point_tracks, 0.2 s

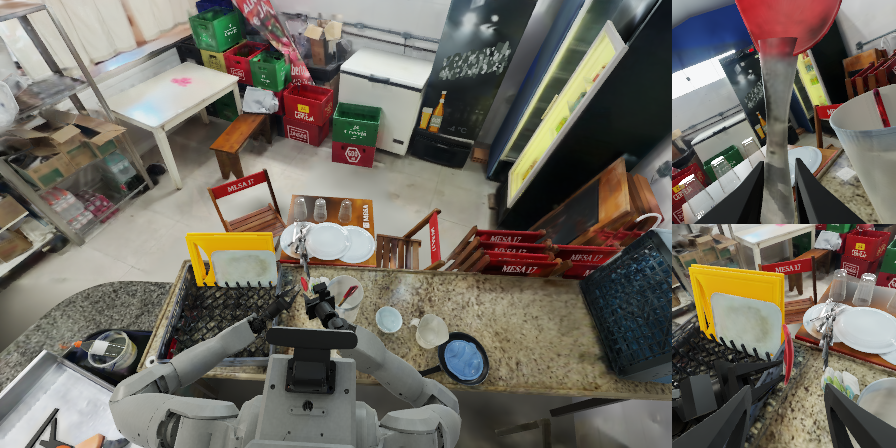R -91 258 1114, -48 -40 78, 88 -25 40, 51. L -165 274 1264, 72 -62 30, 66 75 -3, 21. Camera 1439, 3 -64 -77
0: (326.0, 313.8, 1.020)
1: (302.6, 296.7, 1.100)
2: (320.0, 290.1, 1.128)
10: (274.5, 309.2, 1.229)
11: (300.0, 292.7, 1.263)
12: (293.6, 285.3, 1.265)

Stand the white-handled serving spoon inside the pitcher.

0: (324.2, 308.0, 1.041)
1: (301.6, 290.8, 1.120)
2: (319.1, 284.5, 1.148)
10: (274.3, 308.9, 1.226)
11: (298.4, 290.7, 1.262)
12: (295.3, 287.1, 1.262)
